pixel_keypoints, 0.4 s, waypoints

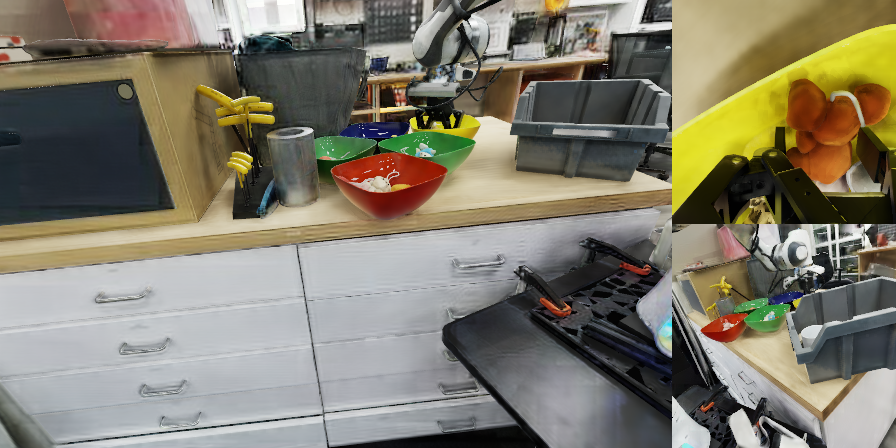R 308 -250 994, 8 88 47, -79 -24 56, 55. Camera 309, -8 -88 -48

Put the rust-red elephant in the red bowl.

R603315498611379500591375495
